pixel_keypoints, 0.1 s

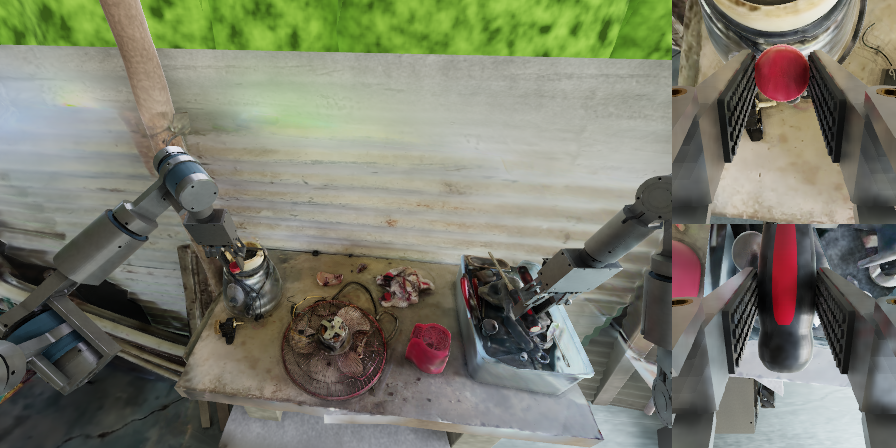R 423 194 647, -1 64 77, 100 0 1, 30. L -268 108 769, 0 58 81, 100 0 1, 28. Base. Camera 799, 0 -78 -63

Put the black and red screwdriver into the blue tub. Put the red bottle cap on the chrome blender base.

R733571546694610541702610542 L385506511403541514396541514 B500500500
